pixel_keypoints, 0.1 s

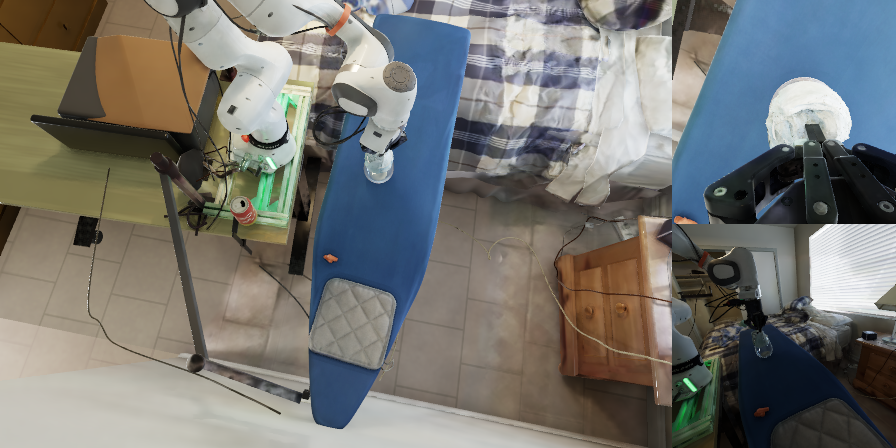R 125 -199 1126, 0 28 96, 97 -24 7, 1. Camera 1140, 0 -27 -96

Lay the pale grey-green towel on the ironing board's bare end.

R552356470545390474549388473
